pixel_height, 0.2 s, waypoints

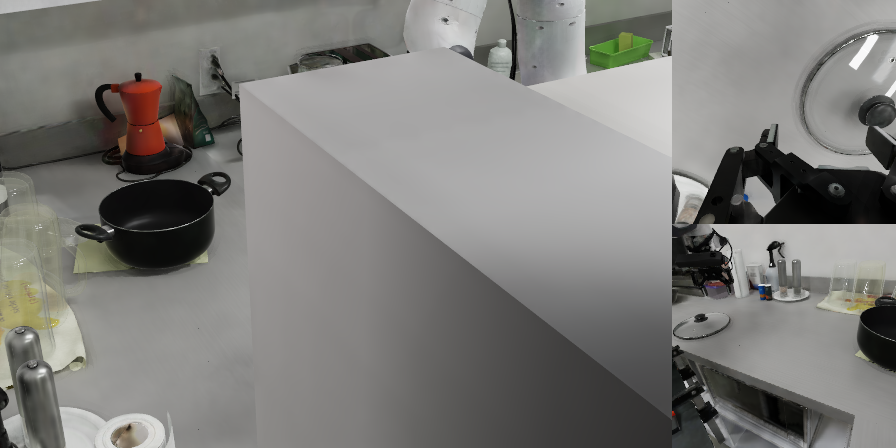R -10 877 1241, -6 99 -16, 88 -3 -48, 86. Camera 1025, 0 48 88, 100 0 0

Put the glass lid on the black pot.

R365365130499495504501
